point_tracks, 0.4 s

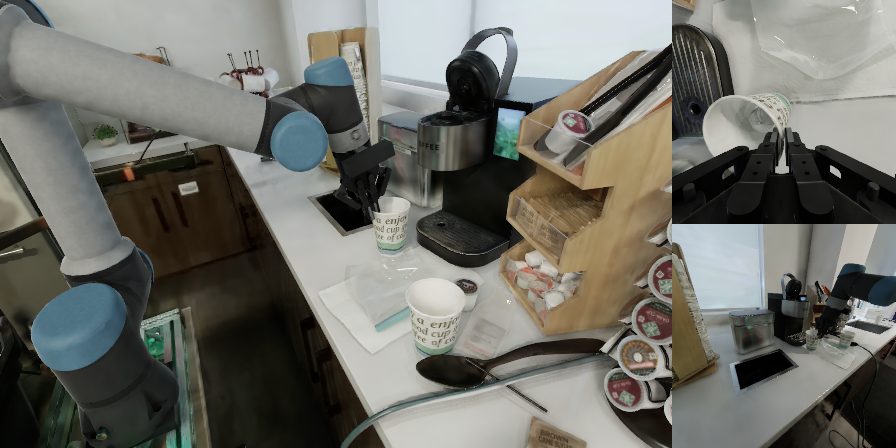R 75 -30 750, 31 78 55, -86 48 -19, 7. Camera 490, -11 -86 -49
0: (355.4, 160.0, 0.685)
1: (376.7, 207.0, 0.753)
2: (366.1, 212.9, 0.748)

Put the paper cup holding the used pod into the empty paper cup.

0: (356.3, 148.1, 0.667)
1: (378.3, 197.2, 0.735)
2: (367.6, 203.2, 0.730)
